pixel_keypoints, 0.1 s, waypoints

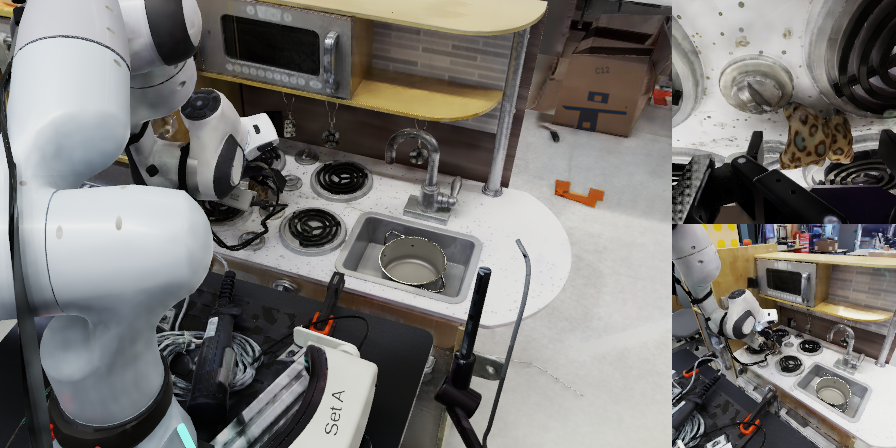R -162 -77 1476, 17 35 92, -92 -29 28, 84. Camera 974, 0 -73 -68

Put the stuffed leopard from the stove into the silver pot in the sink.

R408412508447457509404436508
